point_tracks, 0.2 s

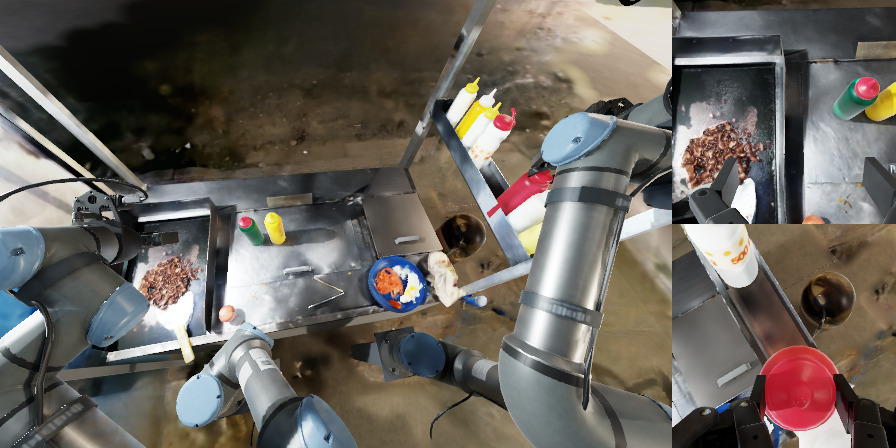R 544 -128 609, 4 18 98, 93 34 -10, 50. L -451 36 580, -16 -2 99, 98 -9 15, 88. Camera 982, 8 -47 -88
0: (589.7, 154.0, 0.491)
1: (529.1, 171.4, 0.613)
2: (556.3, 179.8, 0.606)
10: (119.2, 243.5, 0.462)
11: (179.4, 236.3, 0.588)
12: (132.0, 240.7, 0.572)

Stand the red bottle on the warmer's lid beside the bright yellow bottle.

0: (598.4, 147.9, 0.476)
1: (542.4, 169.2, 0.596)
2: (554.3, 172.9, 0.593)
